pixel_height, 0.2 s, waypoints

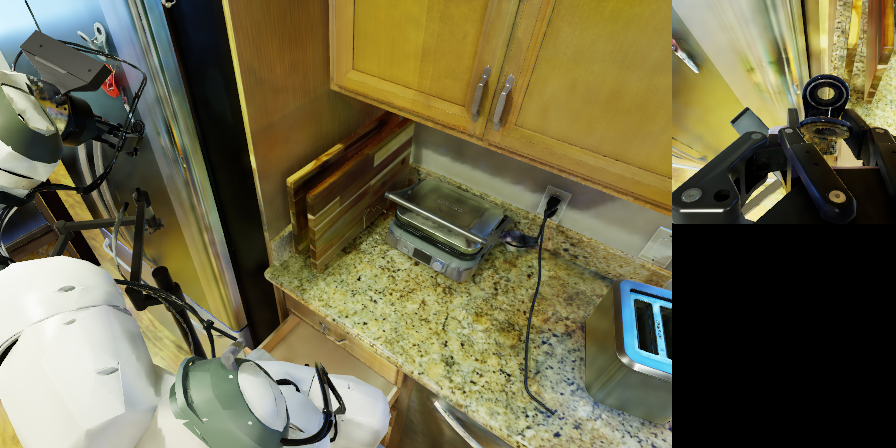R -374 424 655, 23 67 70, 86 19 -47, 33. Camera 1051, -1 70 71, 100 1 0

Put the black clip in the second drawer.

R175151582477501509467
